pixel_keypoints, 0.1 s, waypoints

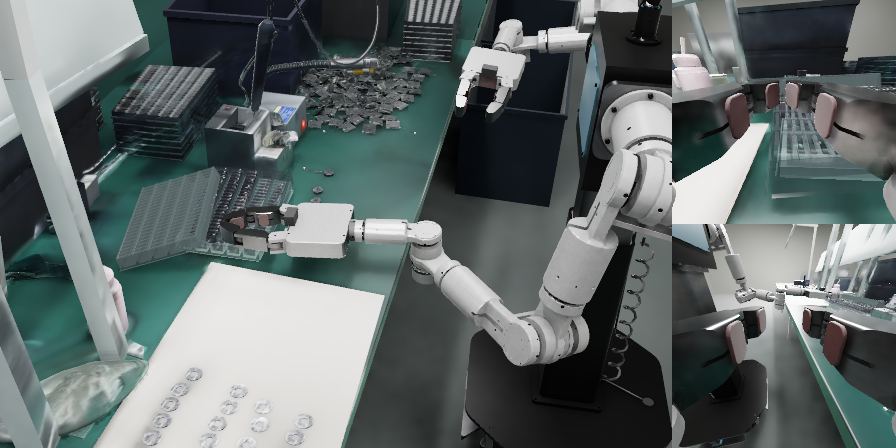R 359 -288 2182, -35 65 -67, -93 -21 29, 69. L -247 4 1856, -99 -3 17, 16 -53 84, 18. Base. Camera 1165, 0 -81 -58

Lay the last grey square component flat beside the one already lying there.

R648297500652339501622330499 L441503499391493500385510497 B500500500
